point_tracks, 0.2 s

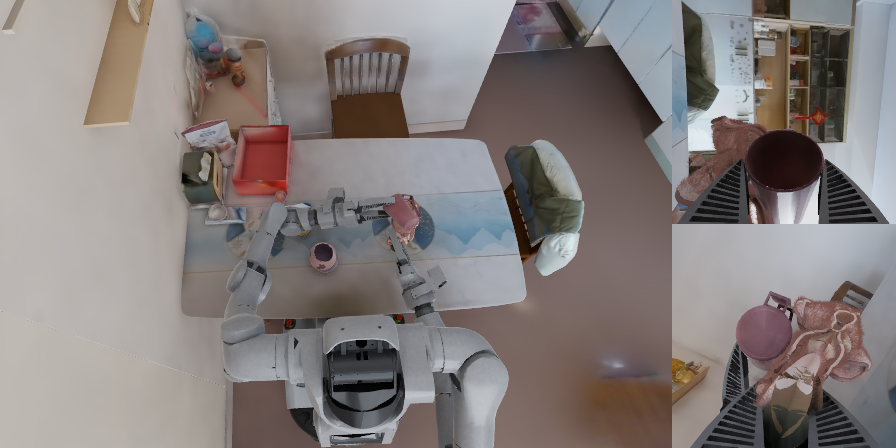R 188 36 1214, -28 -86 43, 40 30 86, 43. L 177 -54 1223, 98 -13 -14, -18 -45 -87, 73. Camera 1322, -1 -47 -88
0: (408.4, 269.5, 1.163)
1: (392.2, 232.4, 1.187)
2: (397.5, 237.9, 1.241)
10: (354.3, 212.0, 1.240)
11: (390.4, 199.7, 1.182)
12: (392.0, 214.0, 1.263)

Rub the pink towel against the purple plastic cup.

0: (413.9, 275.9, 1.148)
1: (399.3, 240.0, 1.191)
2: (400.9, 241.7, 1.208)
10: (354.3, 212.0, 1.240)
11: (390.8, 202.9, 1.199)
12: (391.7, 211.1, 1.246)
